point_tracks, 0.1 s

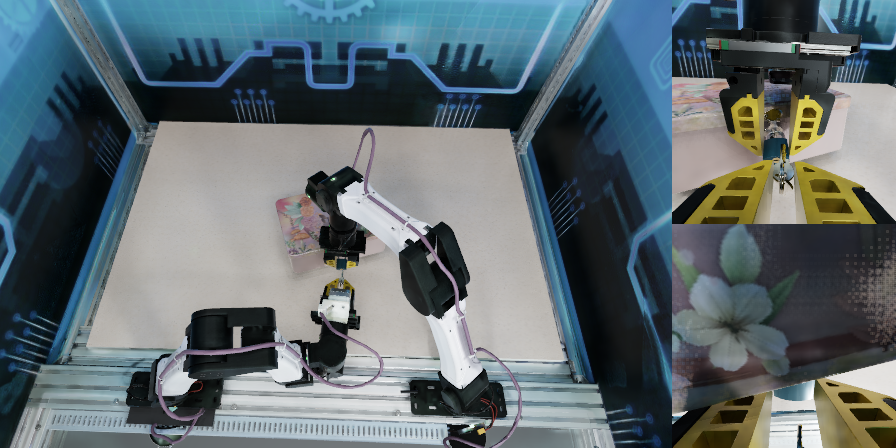R 13 92 958, -1 68 73, 100 7 -5, 24. L 11 134 912, 14 -85 51, 99 8 -12, 12. Camera 965, 0 -50 -87
0: (342.8, 229.0, 0.870)
1: (332.2, 263.0, 0.959)
2: (350.8, 264.4, 0.957)
10: (333.5, 338.0, 0.851)
11: (348.2, 285.2, 0.911)
12: (333.7, 283.7, 0.914)

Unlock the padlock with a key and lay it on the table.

0: (342.8, 229.0, 0.870)
1: (334.5, 263.1, 0.959)
2: (348.5, 264.2, 0.957)
10: (331.6, 339.5, 0.861)
11: (342.5, 287.2, 0.924)
12: (333.6, 286.2, 0.925)
